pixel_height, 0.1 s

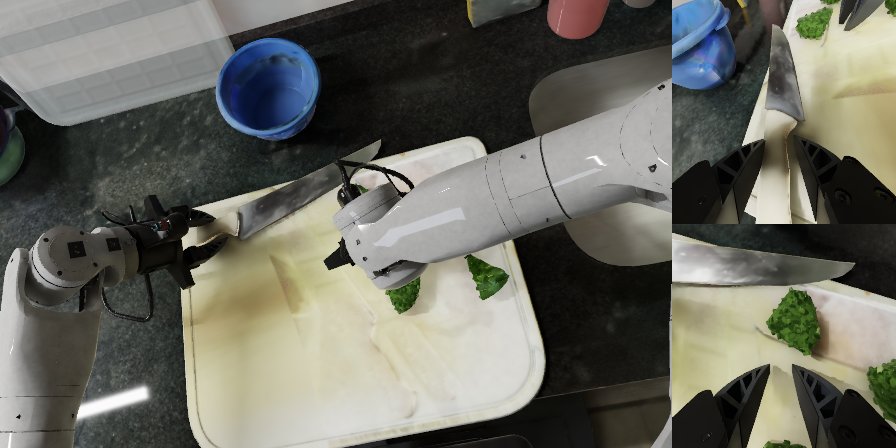R -89 850 276, -16 94 30, 88 0 48, 27. L -339 845 306, 50 76 42, 41 21 -88, 39. Camera 870, -16 93 34, 99 17 0

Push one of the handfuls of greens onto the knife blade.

R371240021500500500499 L217232023500500500461
